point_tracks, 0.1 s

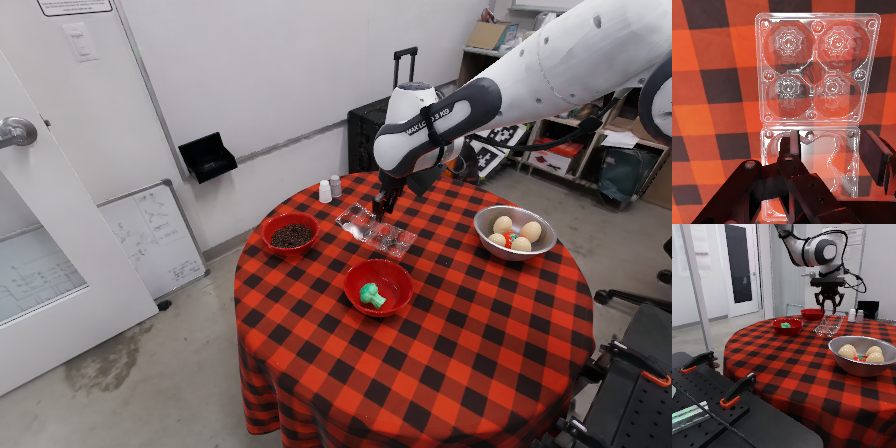R 129 -26 888, -7 72 69, -60 52 -61, 44. Camera 651, -4 -78 -63
0: (392.7, 177.8, 0.805)
1: (390.1, 208.6, 0.907)
2: (377.9, 220.5, 0.868)

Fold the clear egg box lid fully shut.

0: (391.8, 177.8, 0.807)
1: (389.8, 208.5, 0.909)
2: (377.3, 220.5, 0.870)
